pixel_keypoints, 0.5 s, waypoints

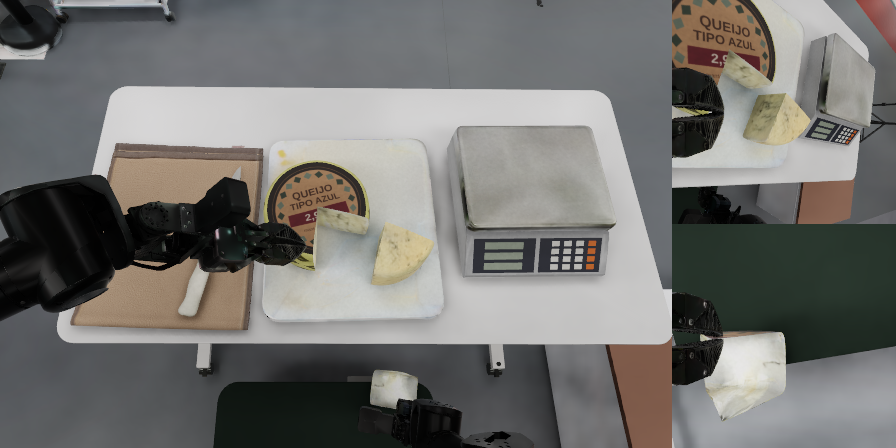R 163 478 1129, -5 21 98, 17 -96 22, 3. L -61 36 717, 72 10 69, 22 91 -36, 0. Camera 866, 1 -37 -93

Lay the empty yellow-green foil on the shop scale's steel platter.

R574796495564784497565775495 L398525499464542500461525500
